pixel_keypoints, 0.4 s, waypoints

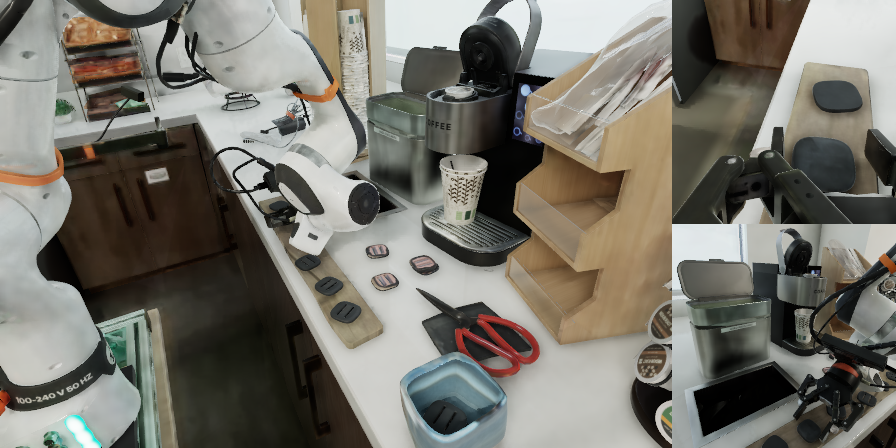R -119 -25 974, -48 3 87, 82 -34 46, 59. Camera 478, -9 -87 -49

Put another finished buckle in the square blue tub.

R470430455433485441468455466
